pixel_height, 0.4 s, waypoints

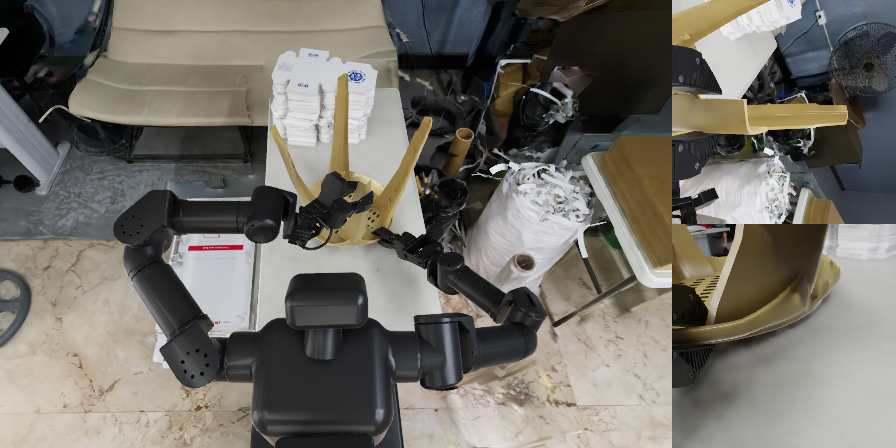R 166 1240 718, -58 53 62, 32 85 -43, 16. L 85 868 638, 55 44 71, 75 12 -65, 36. Camera 1261, 1 85 52, 100 -1 0

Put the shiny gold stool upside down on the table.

R377236011499500499484 L363194383500500500464
